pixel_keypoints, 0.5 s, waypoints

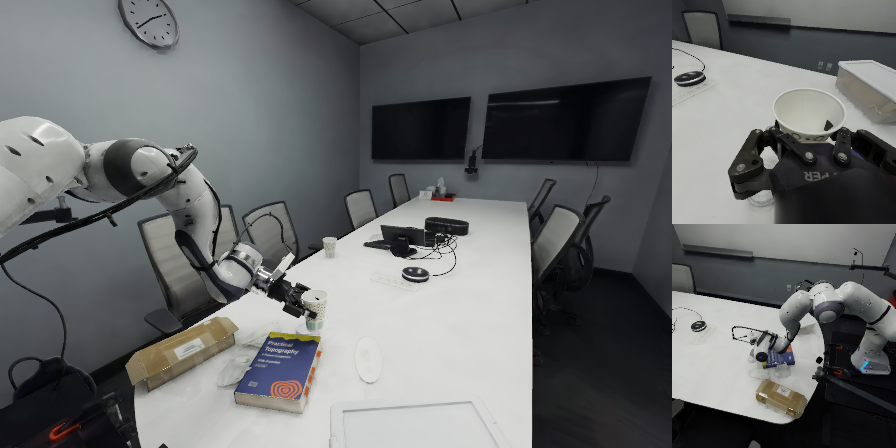R -59 276 880, 89 45 1, -12 26 -96, 78. Camera 662, -2 -96 -28

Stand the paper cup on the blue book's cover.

R415623409457641391438675373
